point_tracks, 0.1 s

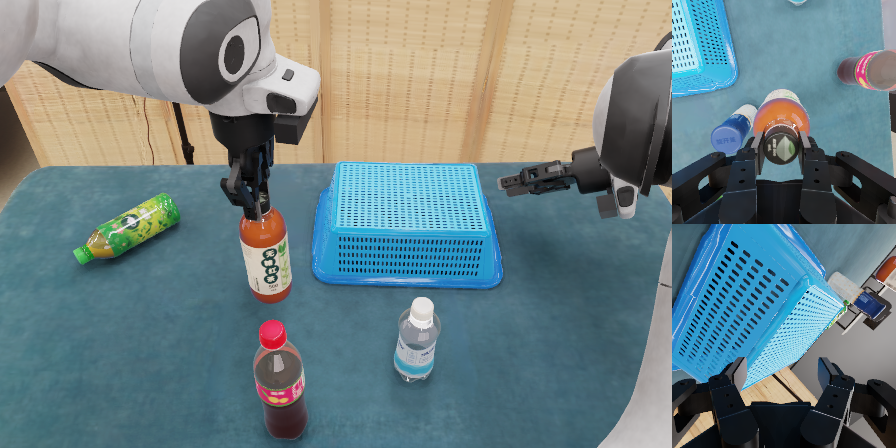R 305 -65 931, -87 18 46, -48 -11 -87, 64. L -105 -32 700, 1 71 70, -21 69 -70, 28. Camera 756, -1 -71 -70
0: (584.0, 171.4, 0.876)
1: (514.3, 190.6, 0.967)
2: (505.1, 182.6, 0.895)
10: (244.4, 122.3, 0.616)
11: (250.7, 211.7, 0.684)
12: (262.3, 187.7, 0.717)

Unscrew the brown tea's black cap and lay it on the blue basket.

0: (577.3, 172.3, 0.850)
1: (507.2, 176.3, 0.950)
2: (495.4, 188.4, 0.874)
10: (280.9, 94.1, 0.623)
11: (286.4, 178.8, 0.700)
12: (290.6, 169.5, 0.714)
